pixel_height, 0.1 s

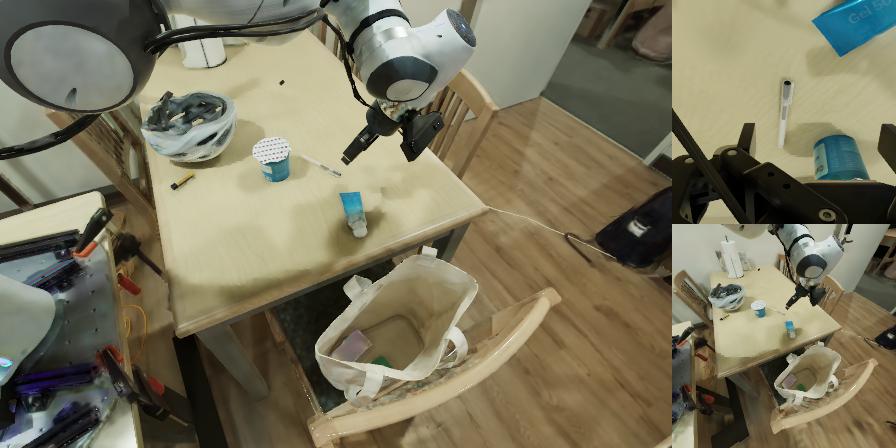R 48 491 616, -41 88 25, -56 -2 -83, 88. Camera 605, 0 78 63, 100 -1 0

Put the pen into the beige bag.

R358152106504501501500
